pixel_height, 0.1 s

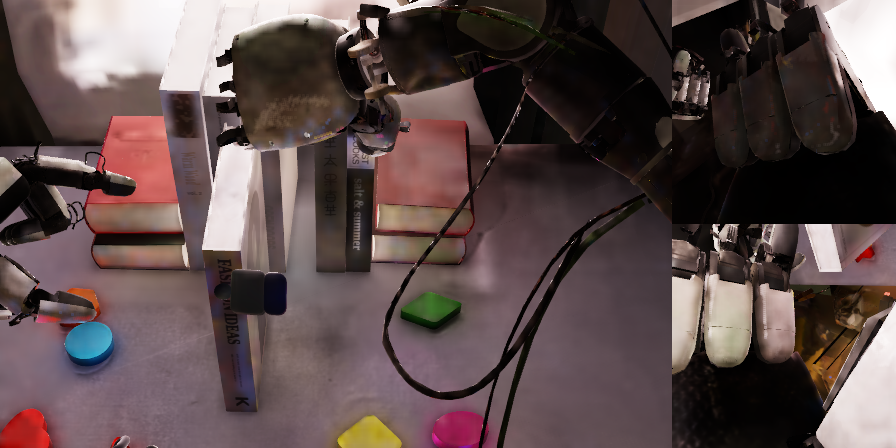R -19 480 585, 0 99 17, 100 0 -2, 71, tips 36 120 73, 40 25 80, 25 77 8, 41 75 -4, 54 73 -18. L -215 599 568, 97 5 -23, 23 -45 87, 96, tips 30 -133 79, 29 -9 84, 24 -73 13, 39 -71 1, 53 -71 -12. Camera 796, 0 71 71, 100 0 0

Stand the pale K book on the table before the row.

R328133319500500500506t500500500i500500500
